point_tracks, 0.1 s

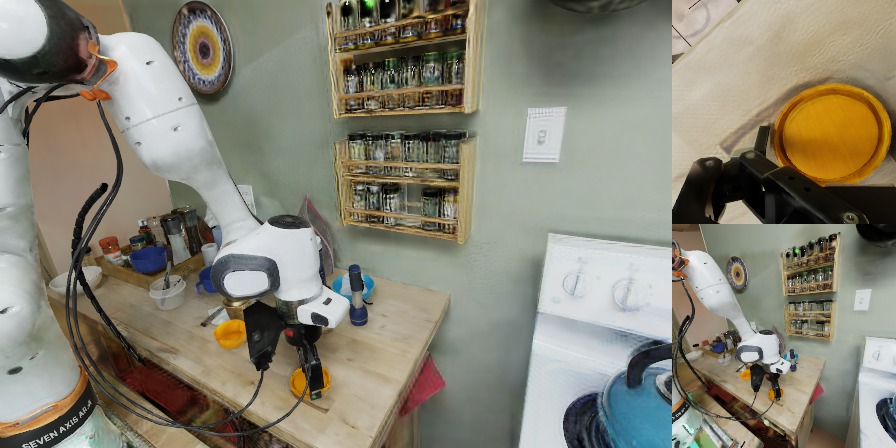R -51 315 688, 8 93 36, -31 -32 90, 87. Camera 540, -8 -93 -36
0: (303.4, 332.3, 0.644)
1: (317.3, 402.1, 0.640)
2: (304.3, 363.1, 0.735)

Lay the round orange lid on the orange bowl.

0: (303.4, 332.3, 0.644)
1: (317.3, 402.2, 0.640)
2: (304.3, 363.1, 0.735)
